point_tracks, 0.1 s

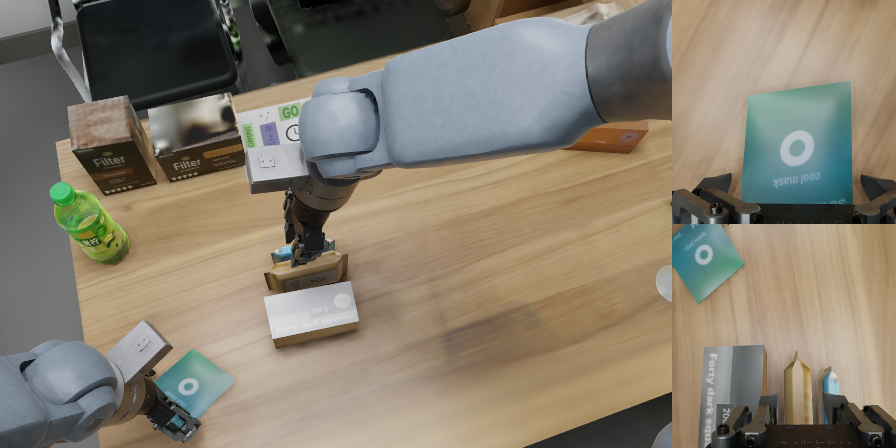R -62 40 830, -24 46 85, -22 -88 42, 36. L -238 261 870, 12 32 94, 73 62 -30, 103. Camera 899, 0 -43 -90
0: (309.3, 211.8, 0.727)
1: (295.9, 270.4, 0.818)
2: (288.5, 234.9, 0.841)
10: (141.8, 395.4, 0.757)
11: (203.8, 428.3, 0.851)
12: (150.8, 369.9, 0.888)

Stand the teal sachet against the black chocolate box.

0: (309.3, 211.7, 0.727)
1: (296.0, 270.5, 0.818)
2: (288.5, 234.6, 0.841)
10: (143.1, 396.0, 0.761)
11: (204.7, 428.6, 0.856)
12: (151.9, 370.3, 0.893)
